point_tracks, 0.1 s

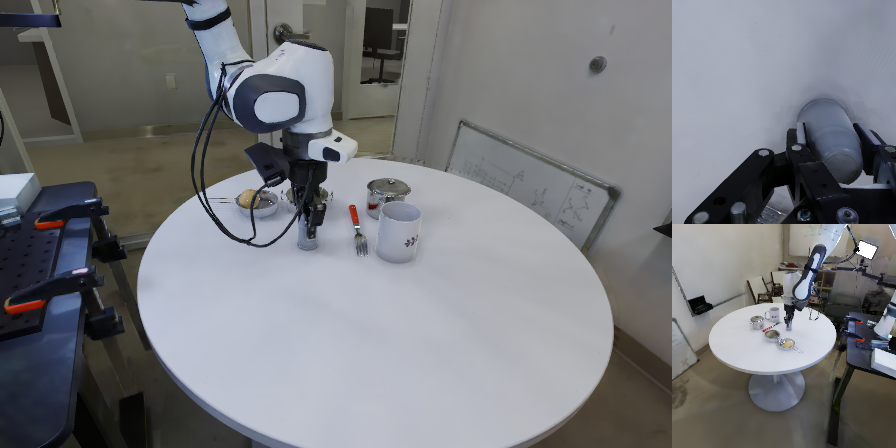R -58 11 765, -5 85 53, -41 -50 76, 39. Camera 455, 4 -85 -53
0: (307.8, 175.4, 0.702)
1: (312.5, 237.1, 0.743)
2: (302.3, 222.3, 0.788)

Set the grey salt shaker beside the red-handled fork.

0: (307.0, 175.5, 0.702)
1: (314.3, 240.8, 0.732)
2: (299.6, 219.2, 0.798)
